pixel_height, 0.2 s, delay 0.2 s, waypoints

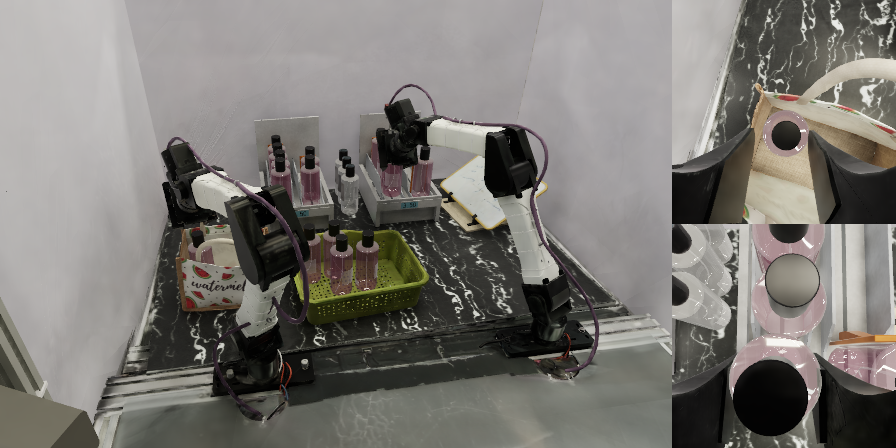R 164 586 1239, -12 57 81, 99 -2 17, 52. L -333 577 920, -35 59 73, 90 0 43, 42. Camera 776, 0 54 84, 100 0 0

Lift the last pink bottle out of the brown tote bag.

R393159201506500502459 L192220200500500500499
